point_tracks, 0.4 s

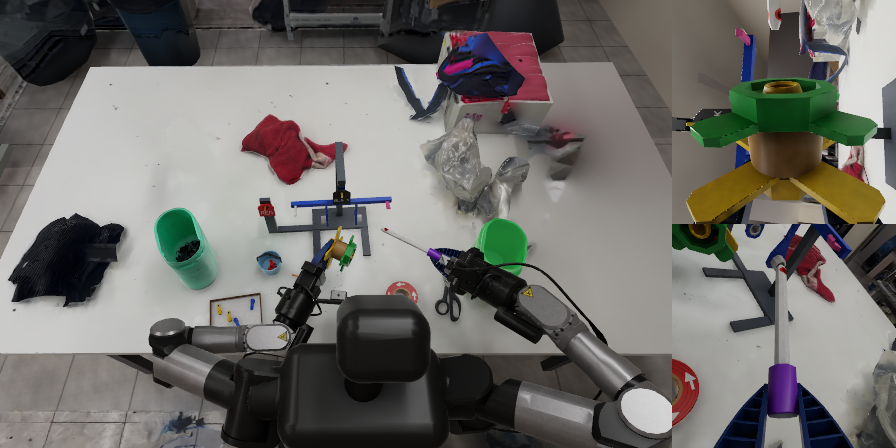R 270 85 1084, -59 -35 73, 43 -90 -8, 22. L -16 62 1119, 48 -82 31, 9 40 91, 44. Camera 1157, -1 -51 -86
0: (475.4, 276.0, 0.996)
1: (434.0, 263.0, 1.085)
2: (441.1, 249.0, 1.082)
10: (308.2, 284.3, 1.081)
11: (331.2, 250.5, 1.148)
12: (328.9, 242.4, 1.090)

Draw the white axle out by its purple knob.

0: (475.7, 276.9, 0.997)
1: (436.3, 260.2, 1.085)
2: (439.7, 253.5, 1.084)
10: (308.2, 284.4, 1.081)
11: (330.7, 249.0, 1.137)
12: (329.3, 244.0, 1.101)
